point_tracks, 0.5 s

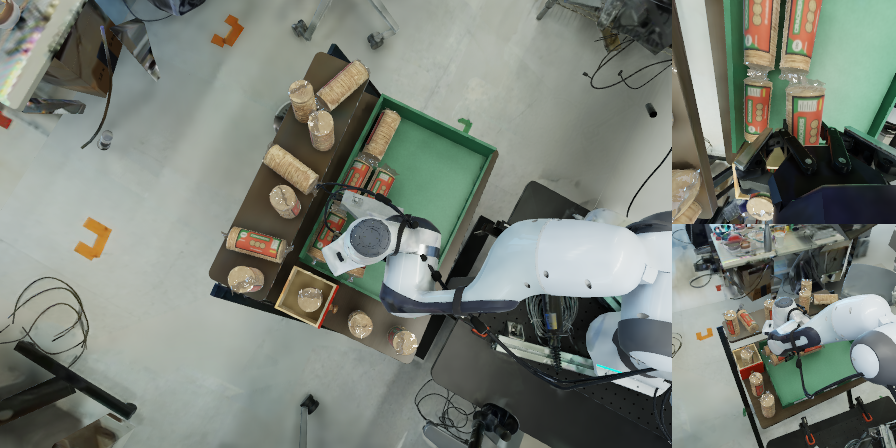R 59 62 1132, 0 11 99, 95 31 -3, 53. Camera 1225, 0 -12 -99
0: (362.8, 246.2, 1.013)
1: (345.6, 244.4, 1.134)
2: (374.0, 253.6, 1.131)

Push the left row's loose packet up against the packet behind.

0: (353.3, 244.9, 1.061)
1: (345.9, 245.8, 1.181)
2: (357.8, 251.7, 1.179)
